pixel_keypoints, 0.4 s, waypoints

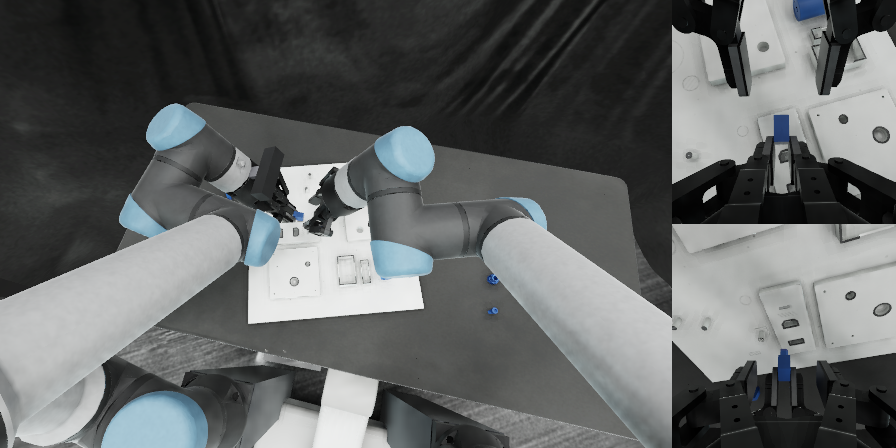R -47 -23 681, -49 24 84, -18 91 -37, 46. L -101 -24 712, 49 41 77, -18 91 -37, 11. Camera 758, 0 -37 -93

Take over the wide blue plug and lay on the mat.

R508452497481461496475500499 L354426583396473577398462570
